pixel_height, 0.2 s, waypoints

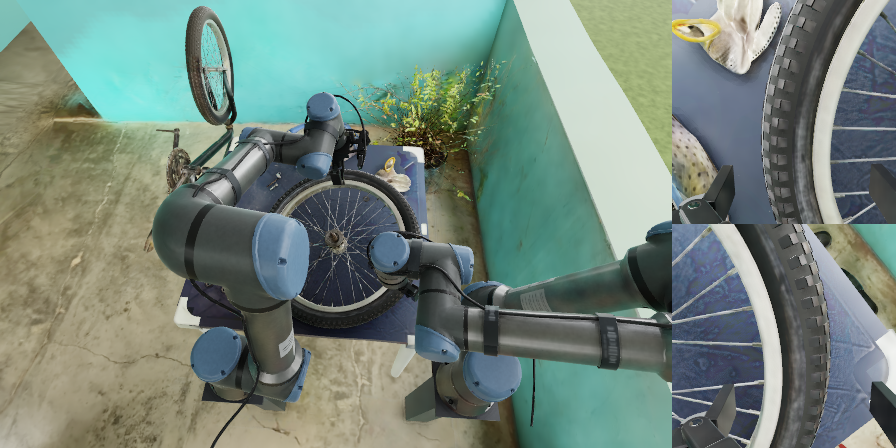R 154 908 375, 19 97 18, 76 -2 -65, 88. L 20 864 734, 19 96 19, -14 22 -97, 88. Camera 1049, 0 85 53, 100 1 0

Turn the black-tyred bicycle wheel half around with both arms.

R396285125 L345173170
